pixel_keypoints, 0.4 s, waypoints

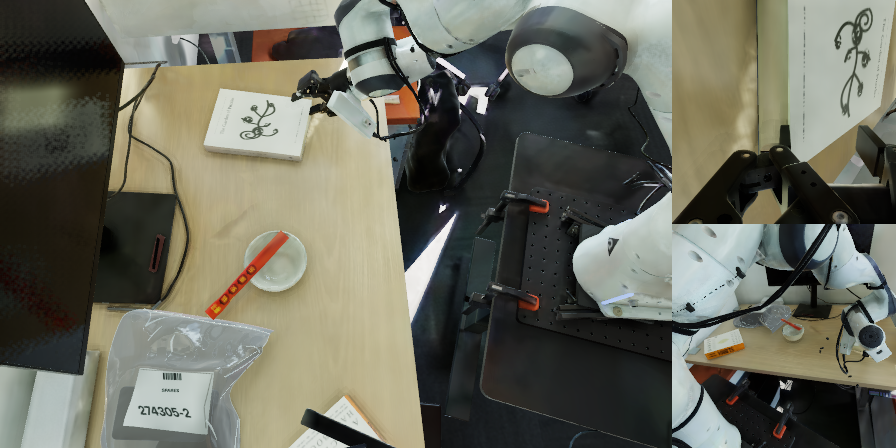R -78 -289 1081, -75 12 65, -64 -37 -67, 55. Camera 950, 0 -38 -93

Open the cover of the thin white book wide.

R496283478471323482447294477
